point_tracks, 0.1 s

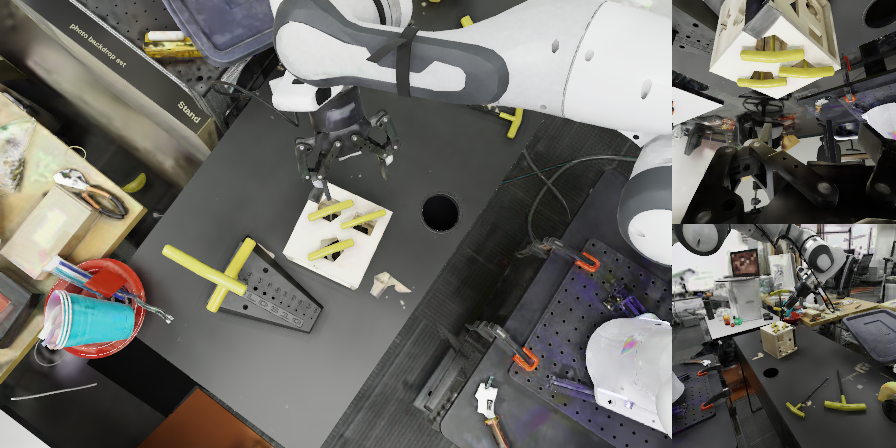R 33 -54 881, 24 79 56, 95 -32 5, 88. Camera 1111, 0 -14 -99
0: (338.3, 117.1, 0.814)
1: (323.8, 199.7, 0.879)
2: (391.1, 176.9, 0.884)

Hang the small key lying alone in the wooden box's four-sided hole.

0: (339.3, 118.3, 0.816)
1: (324.8, 200.7, 0.880)
2: (391.9, 177.8, 0.885)
